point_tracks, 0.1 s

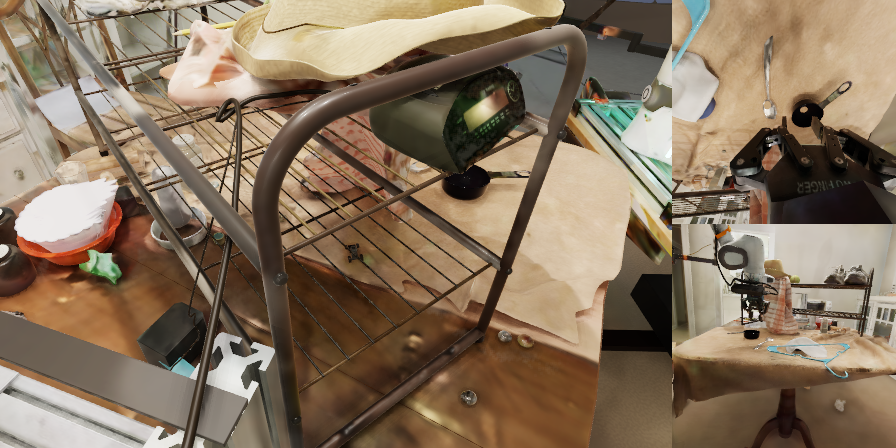R 255 -206 818, -15 89 43, 69 41 -60, 45. Camera 496, 0 -77 -64
0: (488.8, 48.5, 0.766)
1: (455.2, 111.5, 0.838)
2: (485.1, 120.3, 0.799)

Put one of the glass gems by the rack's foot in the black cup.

0: (495.2, 51.3, 0.721)
1: (469.2, 116.7, 0.807)
2: (500.1, 125.3, 0.764)
